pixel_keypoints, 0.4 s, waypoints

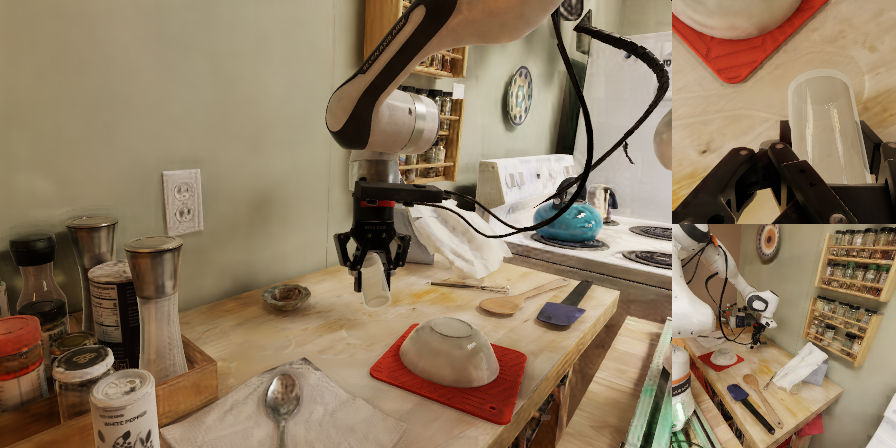R 64 110 720, -2 100 -3, -96 -2 -27, 49. Camera 336, 3 -97 -23

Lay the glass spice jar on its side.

R529513541544608473528609491
